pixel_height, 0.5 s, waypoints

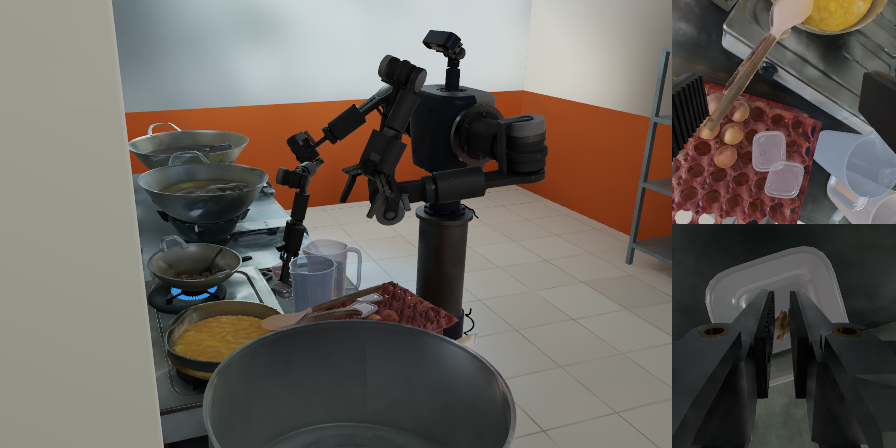R -174 883 1891, -22 97 -10, -43 -1 90, 8. L 46 474 1396, -42 89 -15, -75 -25 61, 75. Camera 950, 0 34 94, 100 0 0

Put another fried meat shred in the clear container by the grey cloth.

R284284047500500500500 L355210476
